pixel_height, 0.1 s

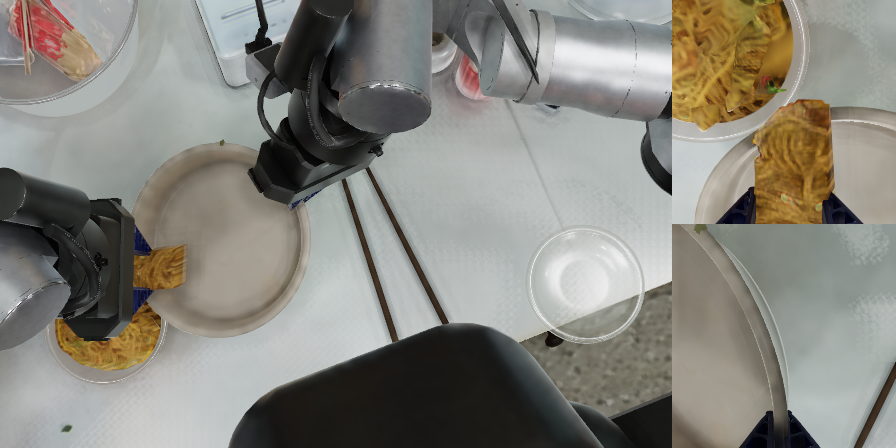R -40 935 195, -32 93 -17, 80 36 48, 7. L -186 938 124, 18 98 9, 0 -9 100, 34. Camera 1063, 0 98 18, 100 0 0

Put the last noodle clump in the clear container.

R295199128500500500493 L130285125497500506497
